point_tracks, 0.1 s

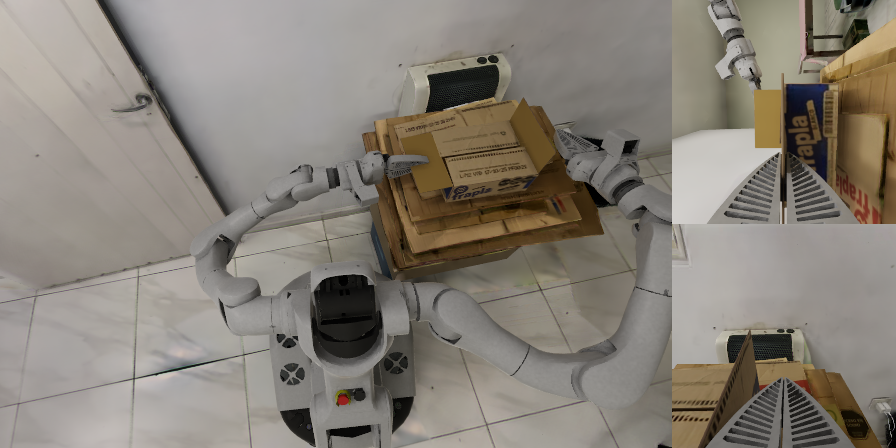R 575 -230 920, -13 -66 74, 99 -13 5, 0. L 239 -171 979, 98 -19 5, 4 44 90, 3. Camera 1735, -1 -46 -89
0: (589.2, 159.5, 0.831)
1: (555.3, 135.2, 0.919)
2: (562.7, 134.3, 0.920)
10: (380.4, 169.6, 0.973)
11: (422.3, 164.2, 0.989)
12: (423.8, 159.2, 0.968)

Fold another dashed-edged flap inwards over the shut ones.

0: (587.9, 161.8, 0.841)
1: (554.4, 137.4, 0.929)
2: (561.7, 136.4, 0.930)
10: (380.5, 169.6, 0.973)
11: (422.4, 163.9, 0.988)
12: (423.7, 159.5, 0.970)
